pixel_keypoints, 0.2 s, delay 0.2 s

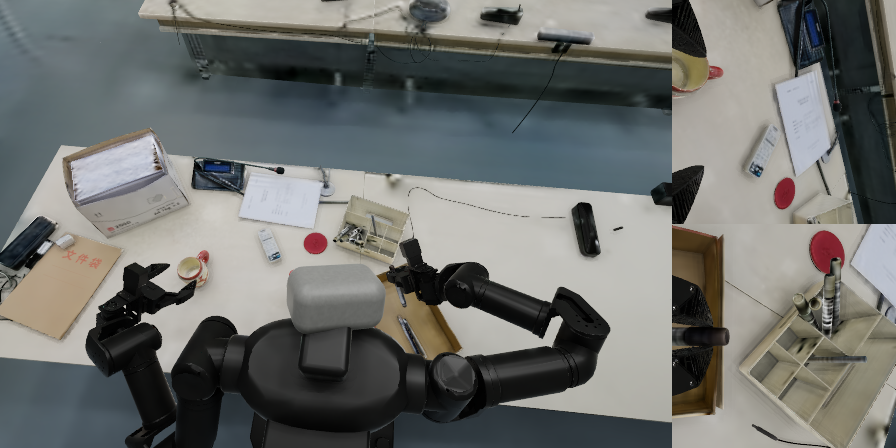R 189 156 1246, -25 -4 97, 92 -34 22, 17. L -446 141 1123, 36 -36 86, 88 45 -18, 92. Camera 1304, 2 -47 -88

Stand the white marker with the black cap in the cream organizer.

R578538504556515494561512491
